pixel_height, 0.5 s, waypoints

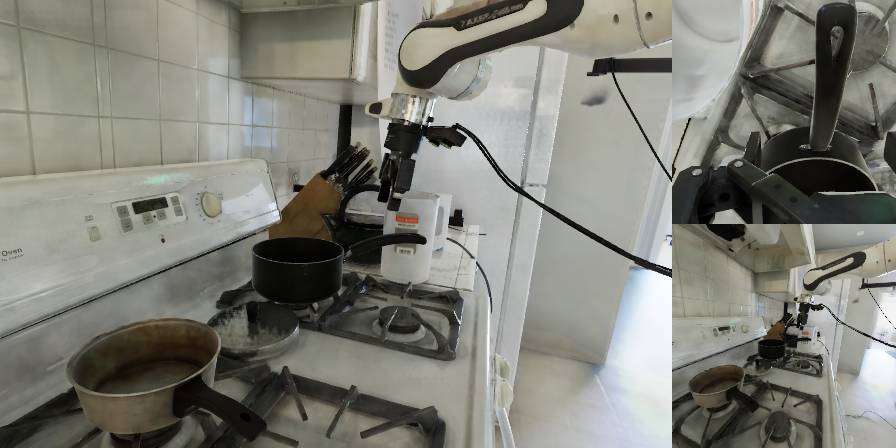R 114 143 789, -15 99 -1, 12 1 -99, 87. Camera 339, 2 23 97, 100 -7 0

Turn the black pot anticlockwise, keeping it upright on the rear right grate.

R388205200499499501500
